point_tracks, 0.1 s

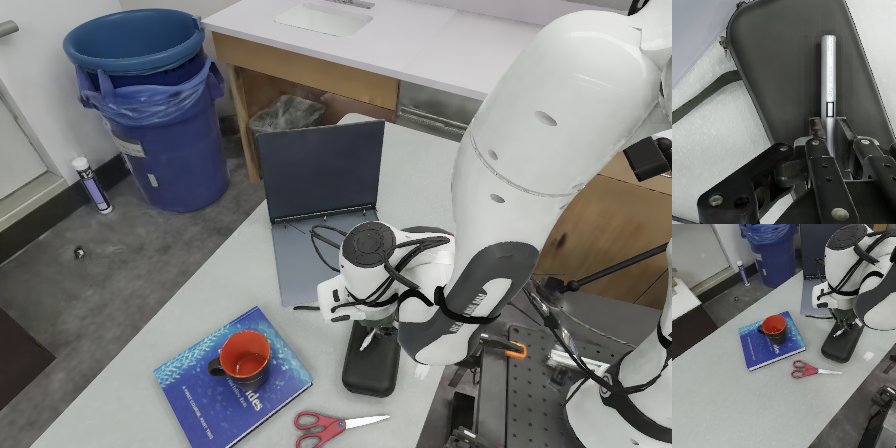R 79 206 814, 12 52 84, 83 41 -37, 10. Camera 809, 0 -68 -73
0: (373.4, 306.4, 0.713)
1: (369.2, 324.0, 0.819)
2: (382.2, 331.6, 0.808)

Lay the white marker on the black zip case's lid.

0: (371.8, 309.5, 0.717)
1: (369.8, 327.8, 0.822)
2: (378.7, 333.0, 0.814)
